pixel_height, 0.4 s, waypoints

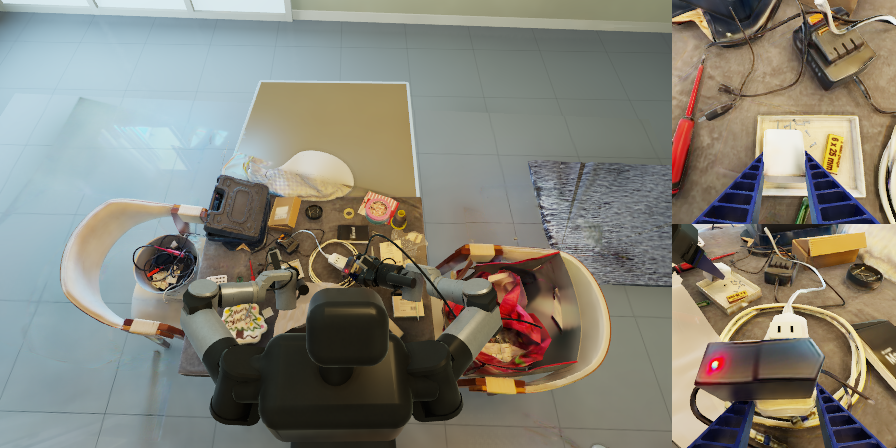R 42 1330 527, -76 51 41, 46 -3 89, 52. L -228 1359 516, -21 81 55, 93 0 36, 36. Camera 1401, -1 88 47, 100 1 0

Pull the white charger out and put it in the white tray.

R350268049497500501459 L282274031500500500515
